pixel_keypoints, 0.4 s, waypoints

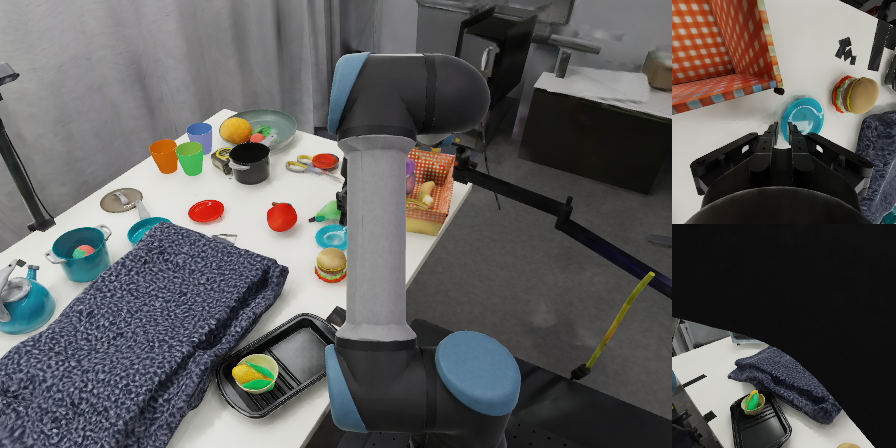R 26 -16 1358, -19 92 35, -46 23 -86, 16. Camera 892, 0 -77 -64

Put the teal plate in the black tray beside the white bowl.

R518431503511495500506499505
